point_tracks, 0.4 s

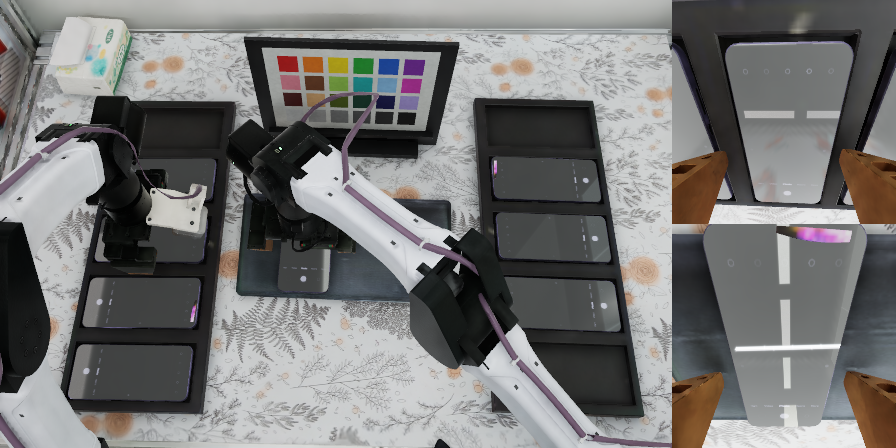R -46 31 908, 2 43 90, 100 3 -4, 96. L -275 11 908, 2 39 92, -2 92 -39, 89. Camera 863, -2 -42 -91
0: (298.6, 208.6, 0.799)
1: (265.8, 243.7, 0.910)
2: (344.0, 246.5, 0.905)
10: (122.9, 196.5, 0.797)
11: (145.1, 266.1, 0.887)
12: (155.0, 198.0, 0.929)

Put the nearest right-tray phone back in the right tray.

0: (298.6, 208.8, 0.800)
1: (277.1, 244.4, 0.910)
2: (332.7, 246.4, 0.906)
10: (123.0, 196.6, 0.797)
11: (145.1, 266.1, 0.887)
12: (155.0, 198.2, 0.929)
